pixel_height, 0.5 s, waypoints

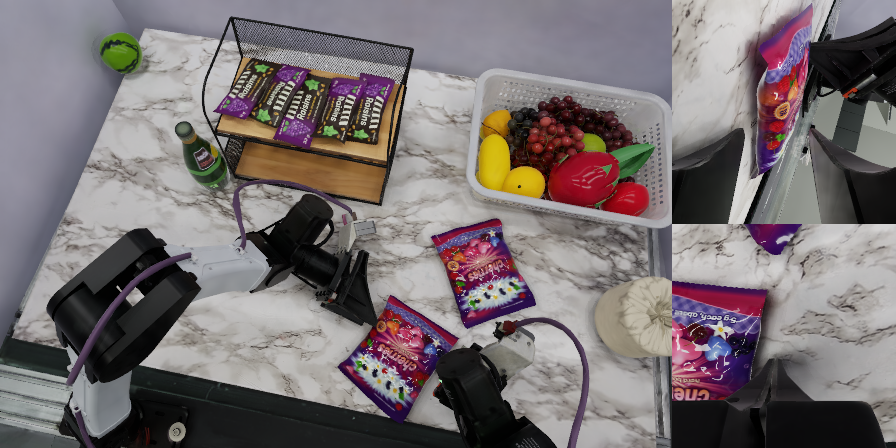R 183 761 7, 10 83 55, 86 20 -47, 0. L 43 747 97, 84 36 -39, 34 -93 -13, 54. Camera 779, -1 94 33, 100 1 0

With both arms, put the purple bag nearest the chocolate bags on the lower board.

R448370015500500501500 L386324024502497502501
